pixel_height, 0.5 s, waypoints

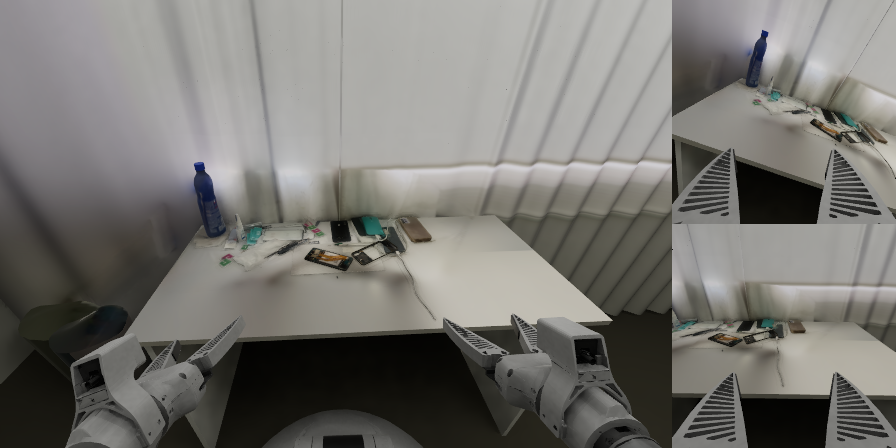R 269 419 334, -4 37 93, 100 -2 5, 119. L -233 429 317, 0 39 92, 93 -34 14, 119. Base. Camera 588, 0 52 85, 100 0 0

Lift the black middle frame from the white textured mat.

R481323169 L208335158 B524497500
